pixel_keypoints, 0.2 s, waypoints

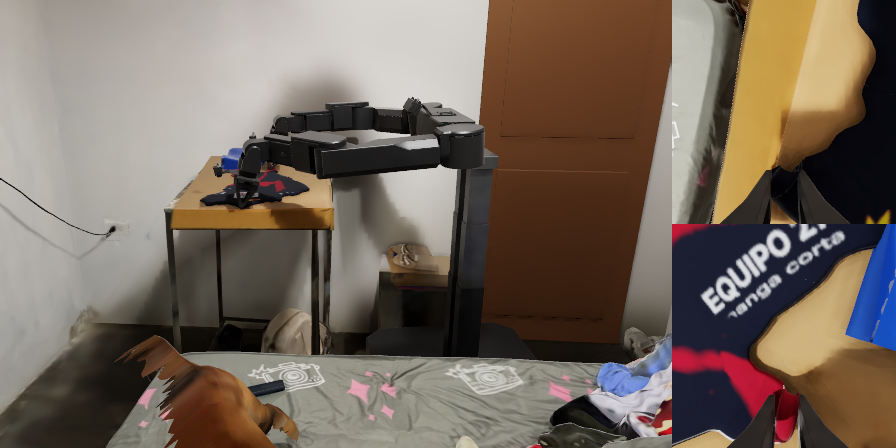R -247 -218 2251, -26 93 27, -23 -33 92, 12. L -293 -65 1834, -25 93 27, -26 -33 91, 15. Camera 585, 0 -94 -34

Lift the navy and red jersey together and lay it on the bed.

R445349485435395486435393481 L418386492407439487407441494
